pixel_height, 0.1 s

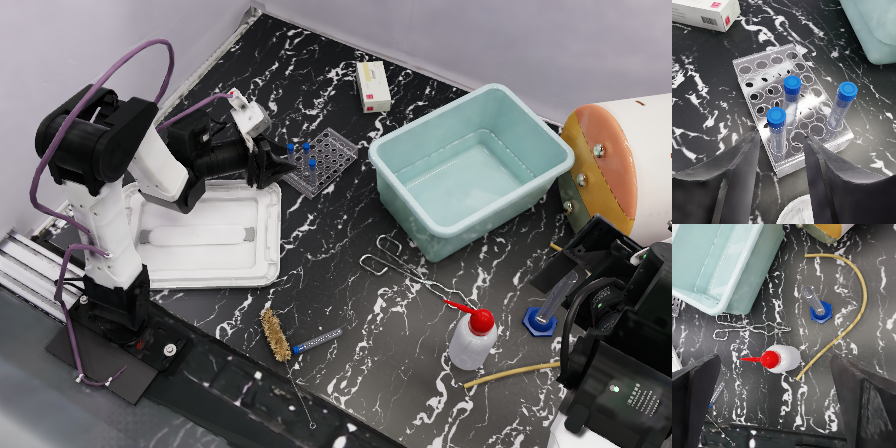R 286 645 329, 28 53 80, 81 31 -49, 89. L -90 911 717, 90 17 40, 41 -2 -91, 35. Camera 975, 0 85 53, 100 0 0

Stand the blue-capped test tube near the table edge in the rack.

R591283330500500500500 L269164075491497510499
